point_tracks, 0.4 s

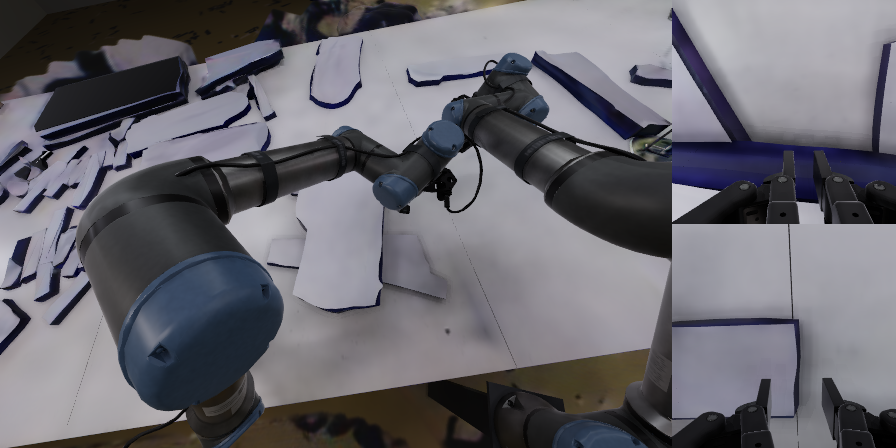R 384 -240 847, -19 49 85, 98 1 21, 37. L 191 -65 744, -4 32 95, -12 94 -33, 15. Camera 747, -10 -48 -87
0: (465.6, 128.7, 0.745)
1: (436.5, 156.2, 0.841)
2: (450.6, 157.3, 0.853)
10: (409.9, 184.8, 0.630)
11: (396.7, 208.3, 0.738)
12: (397.1, 198.0, 0.749)

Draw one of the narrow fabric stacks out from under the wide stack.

0: (460.6, 136.5, 0.766)
1: (432.8, 162.6, 0.861)
2: (446.6, 163.6, 0.874)
10: (406.4, 191.4, 0.655)
11: (394.2, 211.0, 0.765)
12: (394.4, 205.3, 0.772)
